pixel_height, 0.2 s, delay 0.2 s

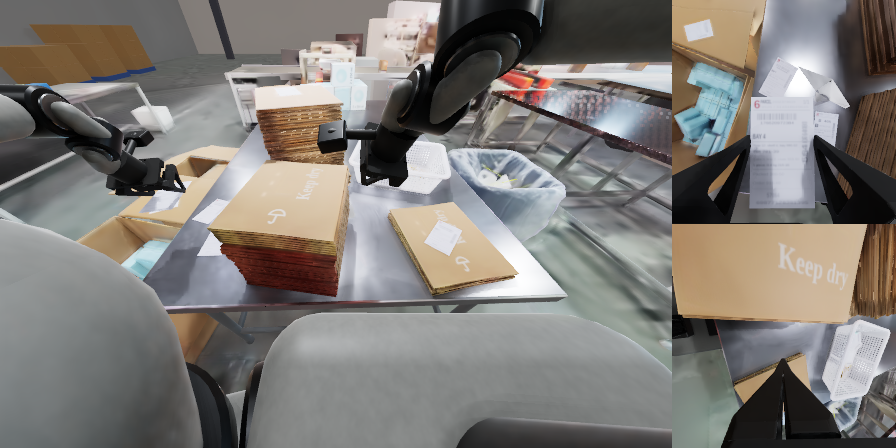R 62 213 324, -21 91 36, 5 -35 93, 0. L -448 298 409, -6 88 47, 99 -2 17, 75. Base. Camera 499, 0 72 69, 100 0 0

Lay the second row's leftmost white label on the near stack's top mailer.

R367182285500500500500 L180168264500525500496 B500500500
